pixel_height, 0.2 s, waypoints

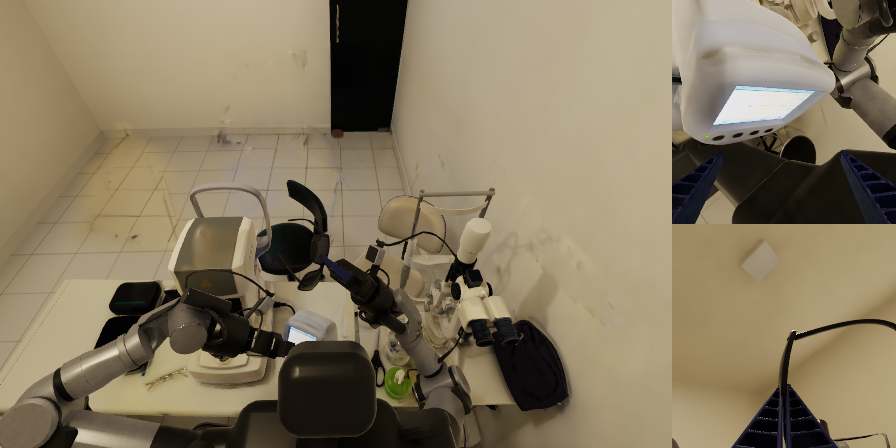R -32 573 433, -54 -84 2, -55 37 75, 5. L -112 814 316, 72 69 8, 68 -67 -29, 102. Camera 1178, -1 73 68, 100 1 0

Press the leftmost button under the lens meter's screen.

R324258605500500500495 L296355362500500500501
